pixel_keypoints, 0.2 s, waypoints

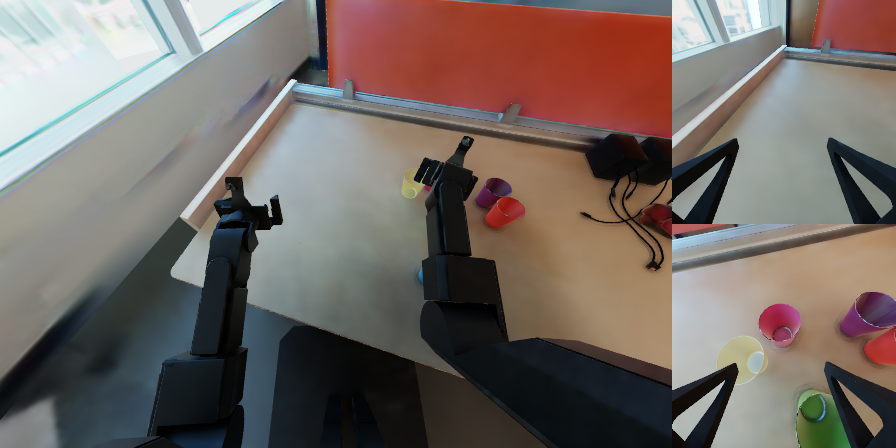R 314 -133 626, 33 -18 93, 87 44 -22, 99. L -207 -65 553, -2 -61 80, 100 -2 0, 99. Base. Camera 612, -2 -50 -86

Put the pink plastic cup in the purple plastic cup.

R609421530589414527626440517 L407505500445463500399464500
